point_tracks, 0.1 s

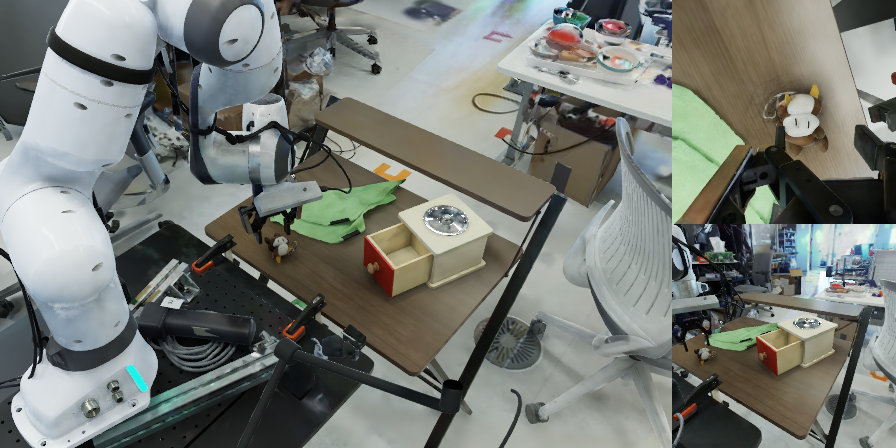R -141 25 1286, -2 76 65, -89 29 -36, 64. Camera 939, 0 -74 -67
0: (270.2, 192.9, 1.207)
1: (290.4, 229.6, 1.301)
2: (255.7, 240.7, 1.270)

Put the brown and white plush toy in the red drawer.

0: (272.6, 191.6, 1.211)
1: (293.6, 227.2, 1.306)
2: (259.2, 238.6, 1.278)
